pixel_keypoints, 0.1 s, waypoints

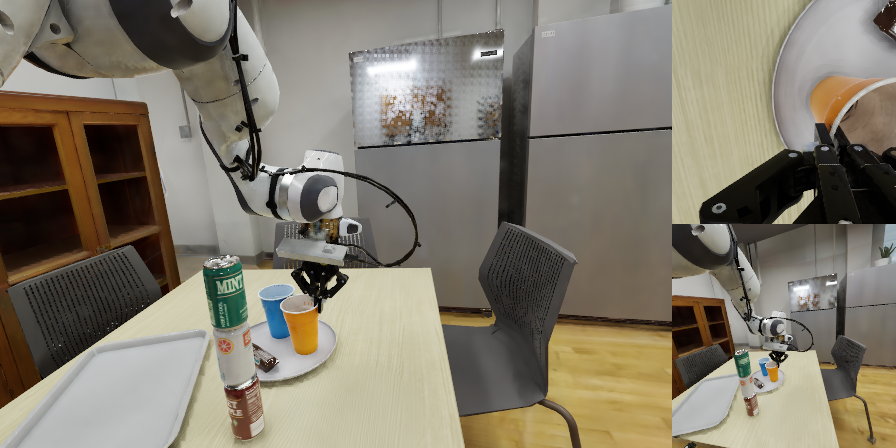R -40 187 808, -4 96 27, -97 -10 22, 5. Camera 485, -8 -97 -24

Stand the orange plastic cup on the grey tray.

R482529491485605492477603490
